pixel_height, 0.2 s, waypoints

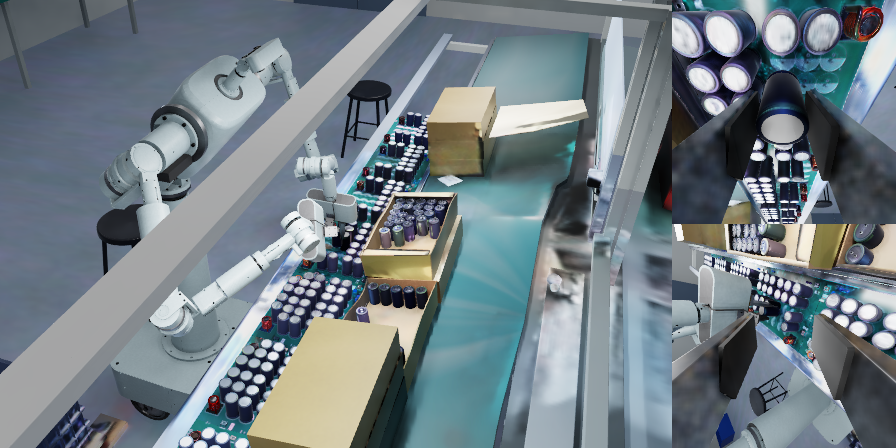R -29 1054 1472, 26 66 70, 6 71 -70, 45. L 2 1213 1721, 10 96 25, -94 1 35, 34. Camera 1339, 0 56 83, 100 0 0

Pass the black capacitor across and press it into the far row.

R326239284500501500499 L336236117499500500489
